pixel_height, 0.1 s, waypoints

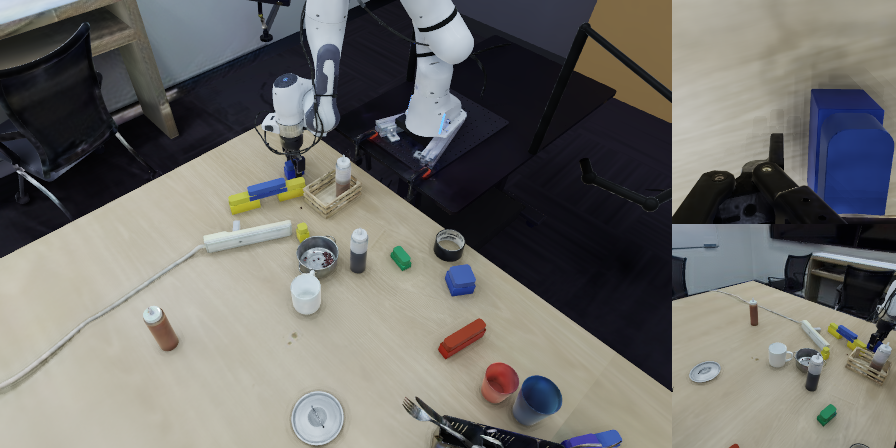R -139 1098 1187, 1 100 0, 47 0 -88, 66. Camera 1122, 0 76 65, 100 0 0

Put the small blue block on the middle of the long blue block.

R293170024499500501499
